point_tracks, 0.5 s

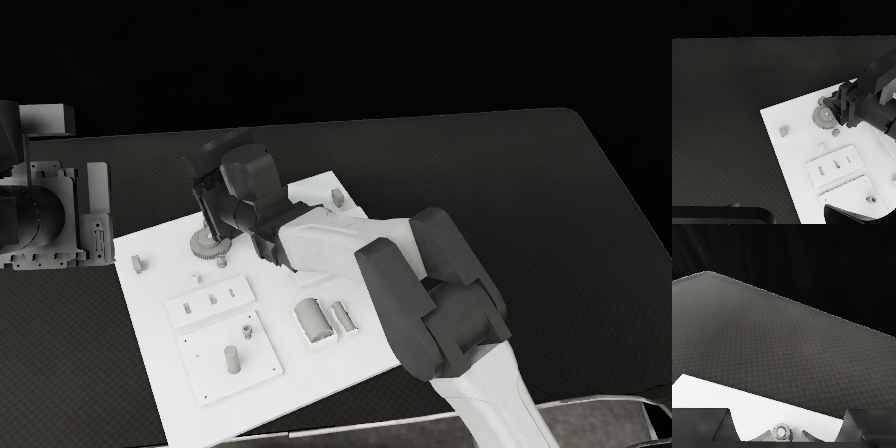R -184 -15 943, -61 -26 75, 75 -49 44, 26. L -282 31 662, -5 -6 100, 100 -4 4, 74. Camera 711, 0 -70 -72
0: (255.8, 235.6, 0.853)
1: (203.1, 221.5, 0.933)
2: (228.5, 206.8, 0.953)
10: (22.0, 267.5, 0.542)
11: (118.0, 251.3, 0.664)
12: (29.1, 255.0, 0.660)

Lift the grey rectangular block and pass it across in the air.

0: (281.6, 210.0, 0.823)
1: (223.8, 184.9, 0.896)
2: (250.6, 171.2, 0.915)
10: (22.1, 267.5, 0.543)
11: (118.0, 251.3, 0.664)
12: (29.2, 255.2, 0.660)
